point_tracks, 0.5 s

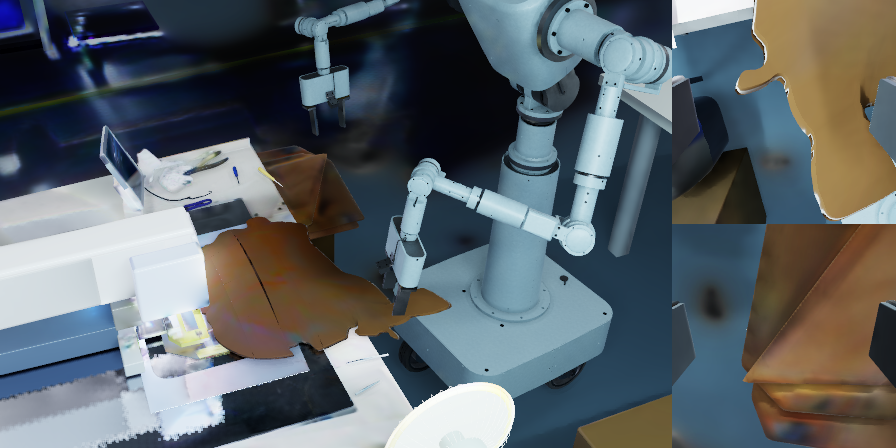R -22 -302 2587, 8 87 49, -86 31 -41, 88. L 134 168 1935, -14 82 56, -18 -58 79, 88. Base. Head 0 46. Camera 1367, 0 -81 -59
0: (325.4, 89.6, 2.528)
1: (343.7, 121.9, 2.609)
2: (313.5, 130.9, 2.565)
10: (403.7, 255.6, 1.867)
11: (388.6, 282.0, 1.978)
12: (399.7, 312.2, 1.892)
base: (0.000, 0.000, 0.000)
head: (0.000, 0.799)

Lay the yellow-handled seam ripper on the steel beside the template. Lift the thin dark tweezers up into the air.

0: (325.5, 89.7, 2.529)
1: (343.7, 122.0, 2.609)
2: (313.8, 130.9, 2.565)
10: (403.7, 255.5, 1.867)
11: (388.6, 282.1, 1.977)
12: (399.6, 312.0, 1.892)
base: (0.024, -0.005, 0.017)
